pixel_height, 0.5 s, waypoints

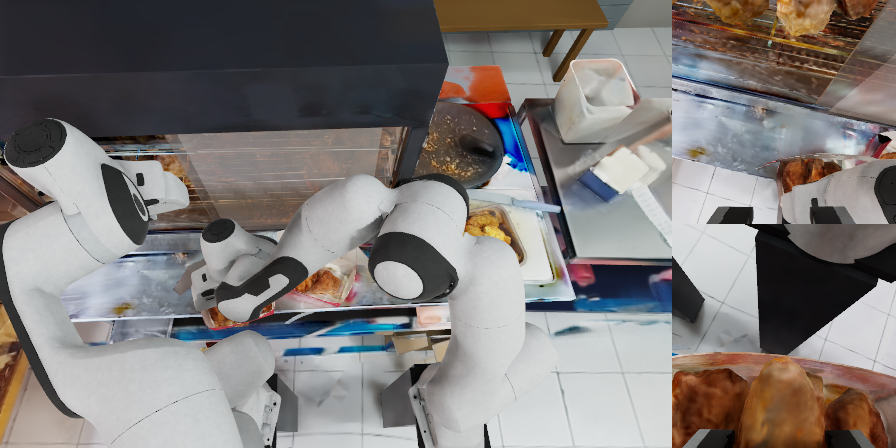R -240 1003 300, -3 97 -23, -92 -11 -37, 39. L -349 638 345, -4 98 19, 97 -1 26, 24. Camera 1100, 1 89 46, 100 -1 0

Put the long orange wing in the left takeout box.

R238302081499500502497 L140217462500500500501
